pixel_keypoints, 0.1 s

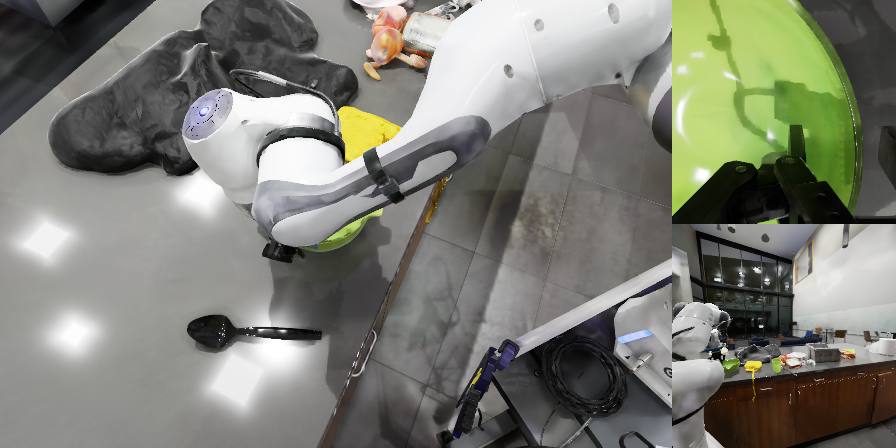R -59 33 767, 25 45 86, -34 87 -36, 40. Camera 746, -1 -51 -86

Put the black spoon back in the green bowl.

R442478495472507494461548496
